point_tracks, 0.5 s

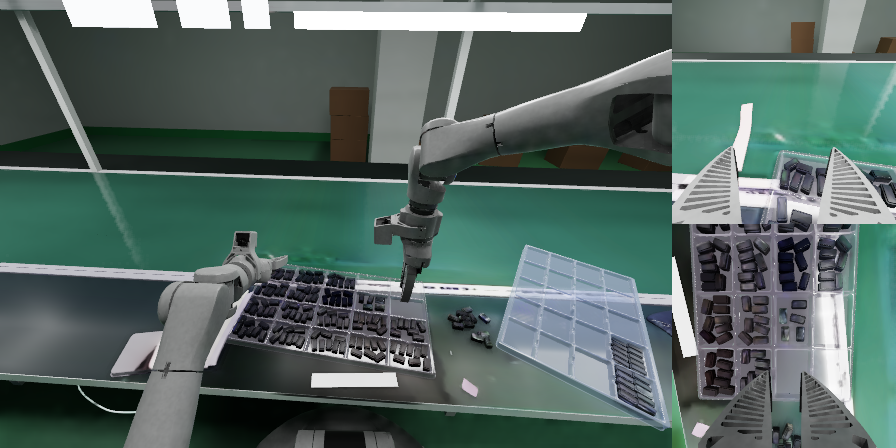R 177 172 698, -1 85 52, 17 -51 84, 39. L -213 103 807, -1 -4 100, 100 2 1, 119. Base. Camera 600, 1 -85 -53
0: (412.2, 253.6, 0.635)
1: (405.1, 299.2, 0.673)
2: (404.2, 282.6, 0.723)
10: (252.3, 266.4, 0.687)
11: (287.7, 259.0, 0.808)
12: (240.8, 257.9, 0.806)
base: (0.000, 0.000, 0.000)

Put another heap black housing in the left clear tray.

done
